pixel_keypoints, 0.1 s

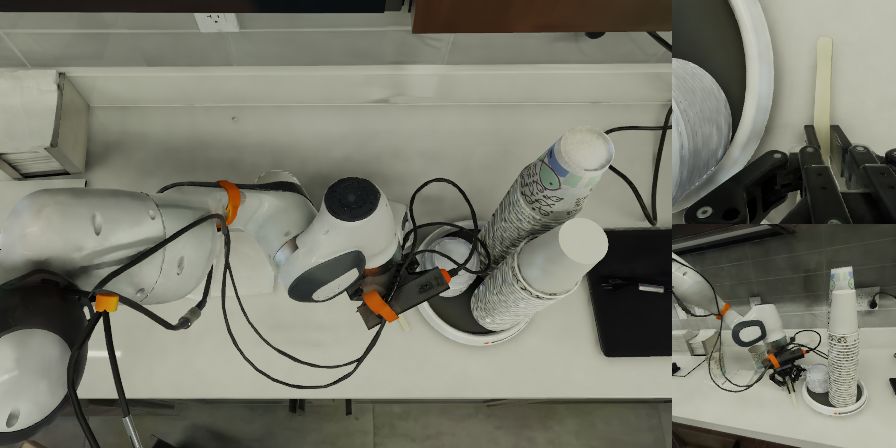R 94 122 955, 22 45 87, -89 46 -1, 11. Camera 953, -1 -36 -93

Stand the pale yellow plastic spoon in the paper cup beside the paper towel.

R543559506557594504548602505
